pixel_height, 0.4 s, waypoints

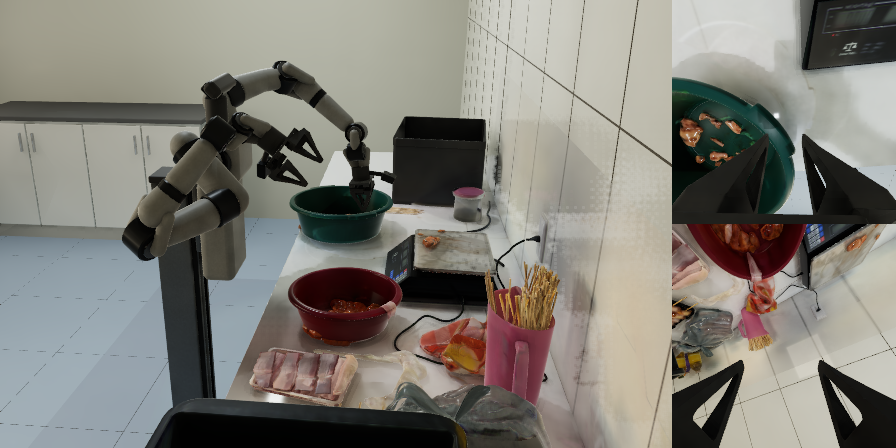R -59 421 1516, 79 61 -7, 37 -39 85, 89. L 92 691 2067, 12 99 -2, -21 1 -98, 40. Camera 847, 0 34 94, 100 0 0

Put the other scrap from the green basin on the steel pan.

L340202139502506506501
